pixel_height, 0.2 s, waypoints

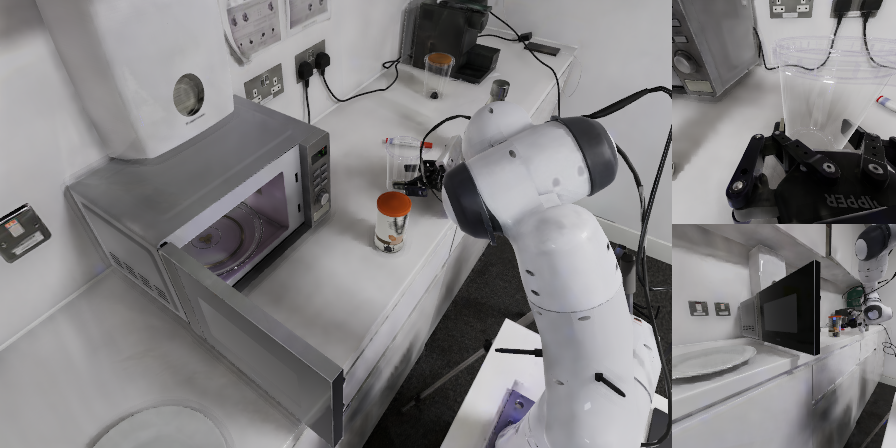R 169 732 925, -83 29 46, 49 0 87, 79. Camera 769, 0 70 71, 100 1 0

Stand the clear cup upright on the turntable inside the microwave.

R401171055500500500460
